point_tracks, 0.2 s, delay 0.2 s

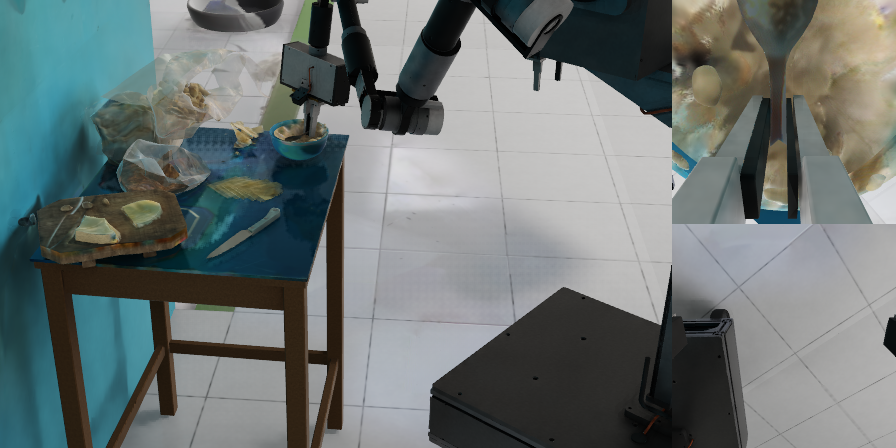R 490 -334 2454, 1 89 46, 68 -35 65, 82. L -54 -193 2159, -11 89 45, -72 -38 58, 6. Base. Head 32 43. Camera 895, 0 -88 -47
0: (551.8, 29.7, 2.399)
1: (535.3, 85.8, 2.421)
2: (559.5, 74.3, 2.487)
10: (315.5, 73.4, 2.105)
11: (305.1, 127.2, 2.166)
12: (314.2, 131.4, 2.152)
base: (0.000, 0.000, 0.000)
head: (0.550, 0.751)

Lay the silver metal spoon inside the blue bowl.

0: (551.8, 29.6, 2.399)
1: (535.3, 85.7, 2.421)
2: (559.5, 74.3, 2.487)
10: (315.7, 75.3, 2.107)
11: (302.6, 127.6, 2.173)
12: (316.8, 134.4, 2.150)
